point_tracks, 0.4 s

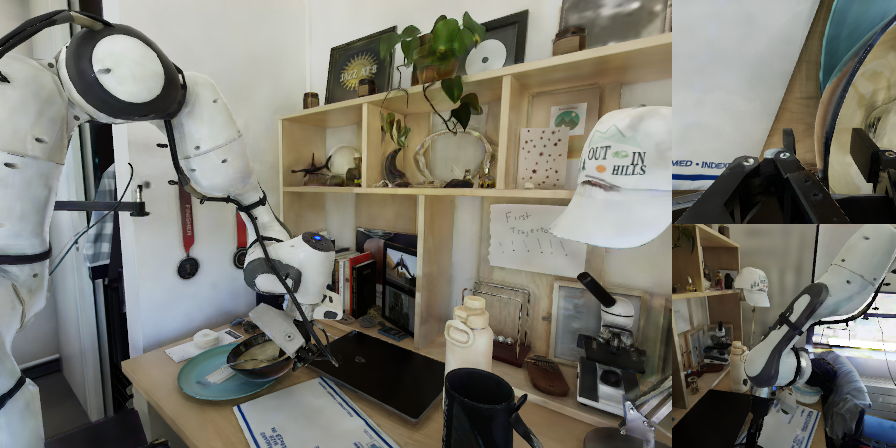R -113 332 797, -23 87 43, -75 -45 49, 46. Camera 497, 0 -99 -12
0: (299.0, 323.2, 0.745)
1: (299.3, 368.2, 0.781)
2: (281.1, 350.8, 0.813)

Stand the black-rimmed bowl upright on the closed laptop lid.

0: (299.3, 323.2, 0.745)
1: (293.4, 362.4, 0.791)
2: (287.0, 356.3, 0.802)
